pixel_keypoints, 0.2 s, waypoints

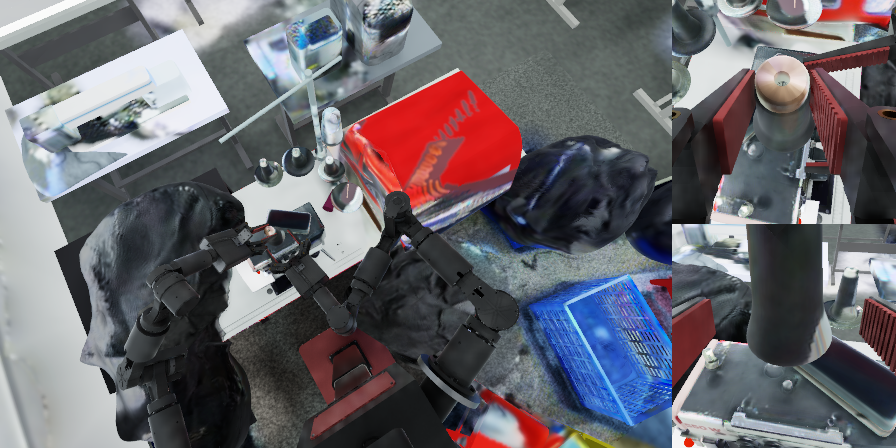R -190 50 1097, -60 -62 50, 77 -62 16, 85. L -207 25 1038, 48 -25 84, 65 74 -15, 34. Camera 1467, 0 -25 -97

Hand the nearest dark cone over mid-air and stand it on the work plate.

R462561500428539499455507501 L394519488427505489419491484
